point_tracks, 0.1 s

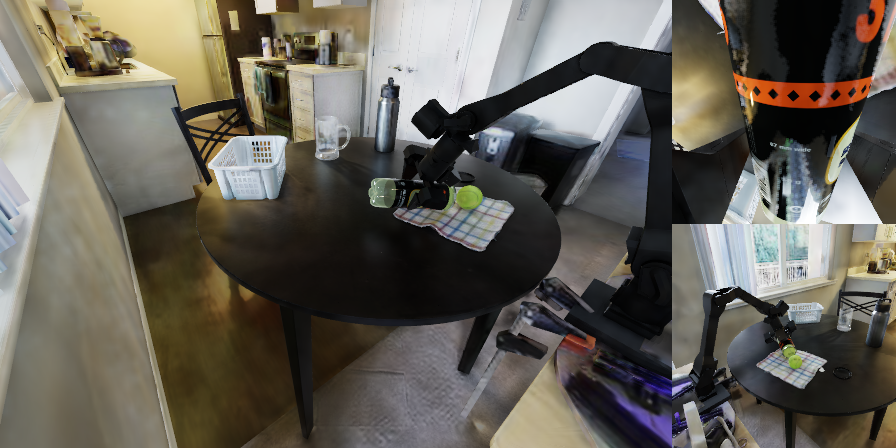R 187 -78 732, -36 54 76, 9 83 -55, 71. Camera 410, 0 -83 -56
0: (436.5, 161.5, 0.641)
1: (403.4, 181.3, 0.757)
2: (411.6, 208.1, 0.707)

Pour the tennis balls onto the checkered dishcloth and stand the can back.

0: (415.0, 160.9, 0.630)
1: (383.3, 181.8, 0.741)
2: (388.6, 205.8, 0.696)
